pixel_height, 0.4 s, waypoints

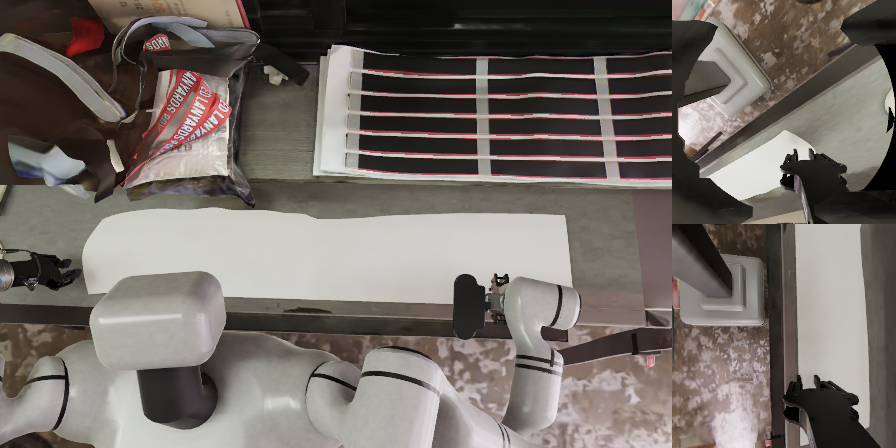R 232 1109 173, 1 98 17, 4 -17 98, 28. L -582 1094 237, 34 90 27, -76 10 64, 27. Camera 1147, -5 96 28, 100 6 0

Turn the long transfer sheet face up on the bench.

R495299038500500500499 L088280047517552503501
